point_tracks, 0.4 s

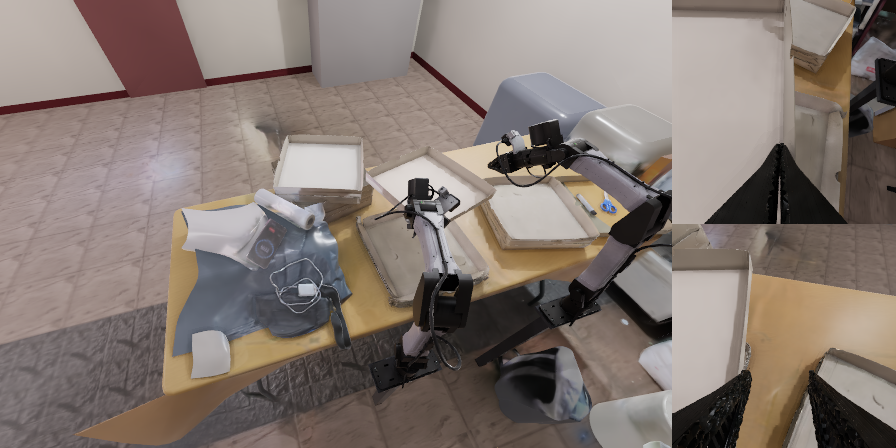R 587 -222 1029, -36 -5 93, 88 -36 32, 51. L 339 -5 915, 65 11 75, 54 63 -56, 3. Camera 950, 0 -62 -78
0: (528.3, 158.1, 0.917)
1: (489.0, 166.6, 1.018)
2: (502.4, 160.9, 1.041)
10: (424.6, 217.7, 0.825)
11: (442.5, 224.7, 0.908)
12: (437.2, 220.3, 0.921)

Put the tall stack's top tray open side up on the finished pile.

0: (518.7, 162.6, 0.915)
1: (481.0, 169.8, 1.019)
2: (495.9, 164.1, 1.038)
10: (434.5, 220.5, 0.799)
11: (454.9, 227.5, 0.875)
12: (450.6, 223.1, 0.886)
